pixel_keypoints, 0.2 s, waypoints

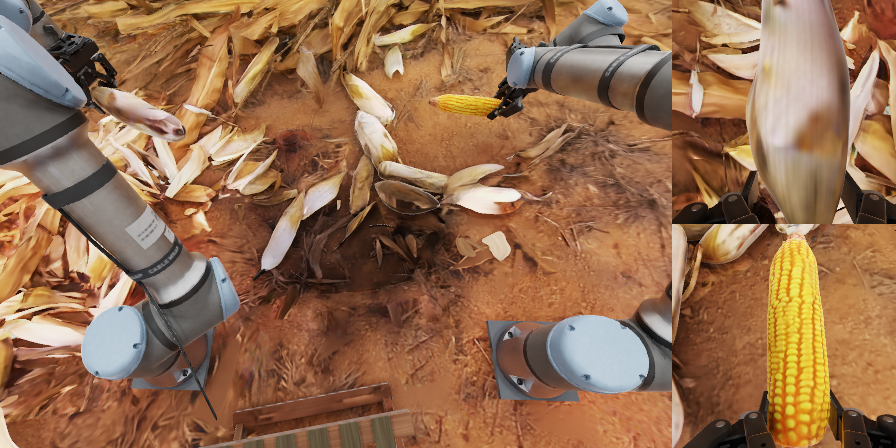R 451 -332 933, -36 33 87, 20 -89 42, 49. L -606 -327 866, 21 49 85, -39 84 -38, 70. Camera 1047, -3 -43 -90

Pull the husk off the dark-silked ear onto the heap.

R687308569653353571653343553 L229283554262347559274328540
